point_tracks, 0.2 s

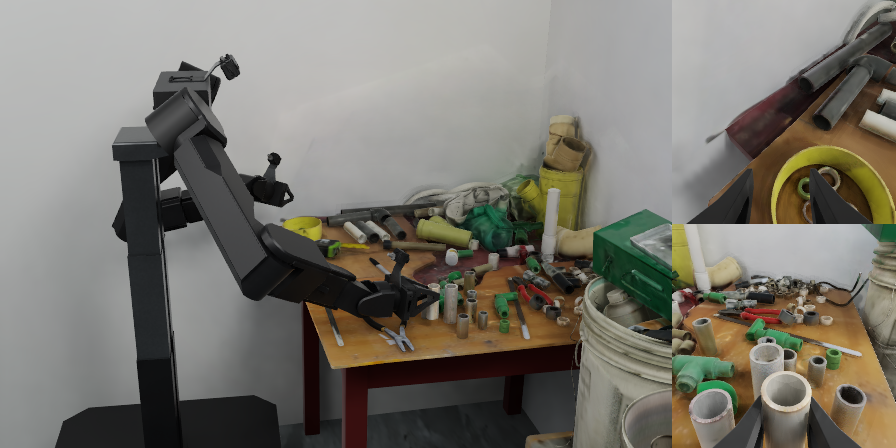R 203 150 1676, 92 -3 40, 39 32 -87, 24. L -142 -77 2218, 53 14 83, 81 20 -55, 34. Camera 797, 0 -94 -34
0: (381.2, 298.1, 1.628)
1: (426.5, 290.5, 1.695)
2: (436.7, 298.6, 1.657)
10: (259.4, 189.2, 2.117)
11: (293.1, 198.3, 2.203)
12: (278.3, 194.9, 2.232)

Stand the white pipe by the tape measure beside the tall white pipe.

0: (380.7, 299.9, 1.629)
1: (426.8, 292.4, 1.693)
2: (435.8, 299.7, 1.660)
10: (259.4, 189.2, 2.118)
11: (293.0, 198.3, 2.203)
12: (278.4, 194.9, 2.232)
